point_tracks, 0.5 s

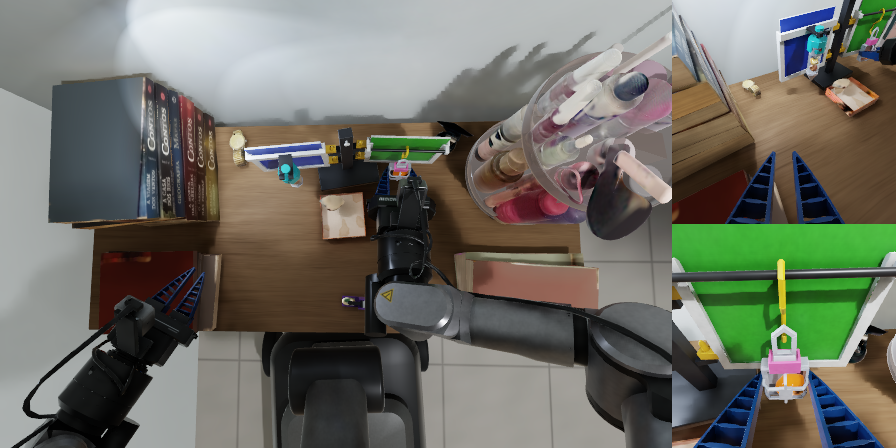R 125 -101 635, 5 -86 51, 100 3 -4, 42. L -247 94 559, 39 -75 54, 91 42 -8, 16. Camera 700, -5 -7 -100
0: (402.2, 225.3, 0.575)
1: (383.2, 173.0, 0.637)
2: (414.4, 173.8, 0.634)
10: (146.7, 342.1, 0.495)
11: (204.2, 281.8, 0.558)
12: (186.2, 272.9, 0.561)

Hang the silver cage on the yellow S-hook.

0: (401.6, 221.9, 0.580)
1: (393.4, 170.7, 0.642)
2: (403.4, 171.0, 0.641)
10: (146.7, 342.1, 0.495)
11: (204.3, 281.8, 0.558)
12: (186.2, 272.9, 0.561)
